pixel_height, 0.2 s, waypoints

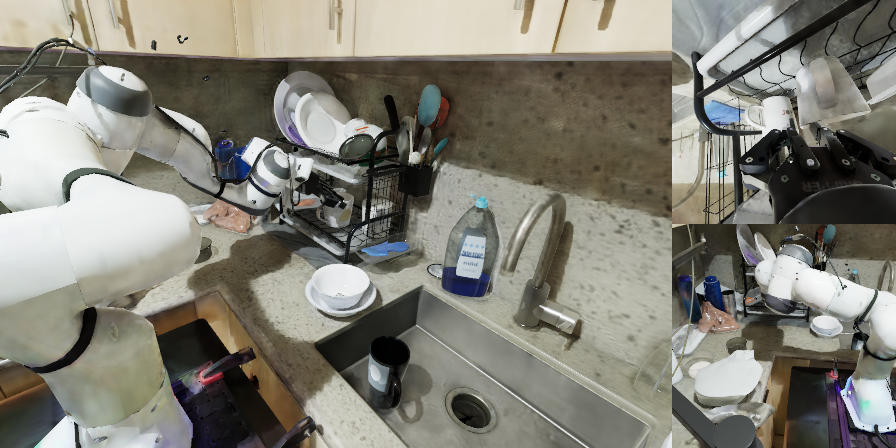R 28 395 1019, 79 56 26, -19 -18 97, 33. Camera 554, 1 42 91, 100 -3 0

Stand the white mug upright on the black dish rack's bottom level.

R339196181500500500499
